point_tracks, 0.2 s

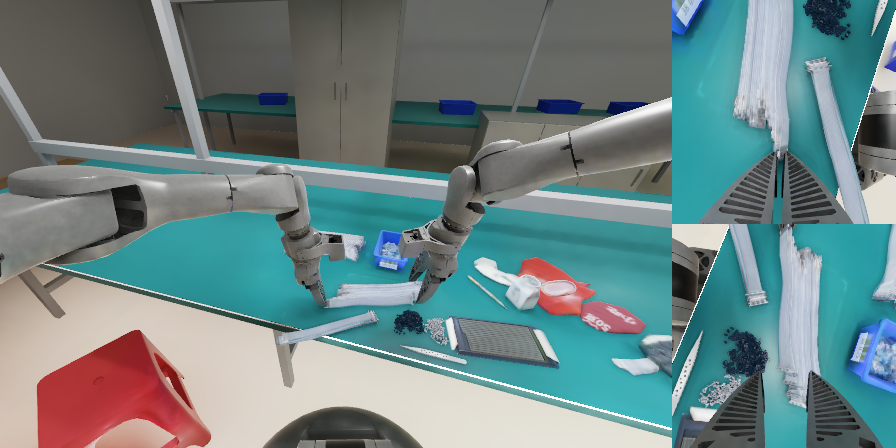R 216 172 723, -11 72 68, -7 -69 72, 59. L -37 213 745, 19 82 55, 7 54 -84, 7. Base. Camera 604, 0 -84 -55
0: (433.2, 260.1, 0.641)
1: (421.5, 301.9, 0.695)
2: (413.0, 276.4, 0.752)
10: (311.8, 269.9, 0.679)
11: (322.6, 305.4, 0.734)
12: (322.3, 297.7, 0.756)
base: (0.000, 0.000, 0.000)

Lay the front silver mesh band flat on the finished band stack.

0: (432.0, 258.1, 0.642)
1: (421.3, 301.0, 0.692)
2: (412.6, 275.7, 0.751)
10: (311.8, 269.9, 0.680)
11: (322.5, 304.5, 0.736)
12: (322.3, 298.5, 0.754)
